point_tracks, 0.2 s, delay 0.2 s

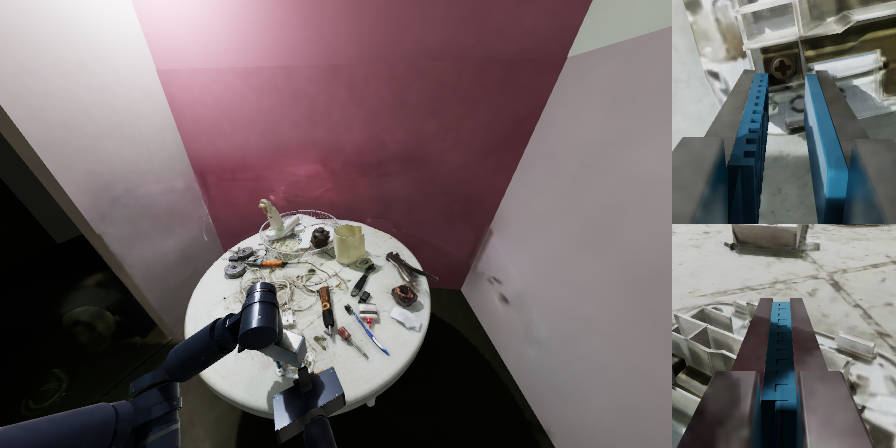R -112 408 568, -38 -18 91, 92 -19 35, 0. L -160 422 561, 1 87 49, 94 16 -30, 12. Base. Camera 666, 0 -88 -48
0: (309.2, 399.8, 0.459)
1: (295.8, 360.4, 0.564)
2: (302.3, 357.5, 0.571)
10: (275.8, 342.7, 0.502)
11: (287.2, 367.3, 0.556)
12: (278.0, 363.2, 0.566)
base: (0.000, 0.000, 0.000)

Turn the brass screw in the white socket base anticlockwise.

0: (309.1, 399.8, 0.460)
1: (296.0, 361.0, 0.565)
2: (302.5, 358.1, 0.572)
10: (275.9, 342.9, 0.502)
11: (286.5, 367.1, 0.557)
12: (278.7, 363.7, 0.565)
base: (0.000, 0.000, 0.001)
